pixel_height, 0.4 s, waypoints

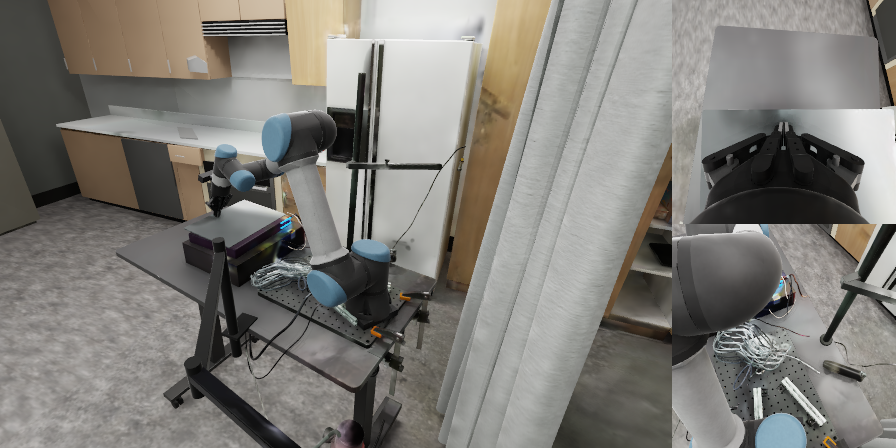R -487 613 1346, -31 93 18, 50 0 87, 1. Camera 785, 0 44 90, 100 0 0

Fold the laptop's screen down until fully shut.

R218215161499500499499
